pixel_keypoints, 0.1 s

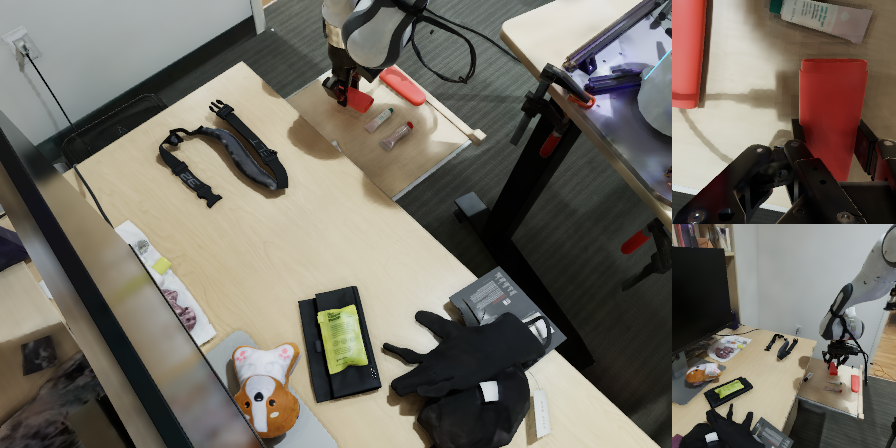R 25 -276 1105, 3 46 89, -59 73 -35, 38. Camera 832, 0 -45 -89

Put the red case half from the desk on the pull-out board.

R505251518508307511503316523
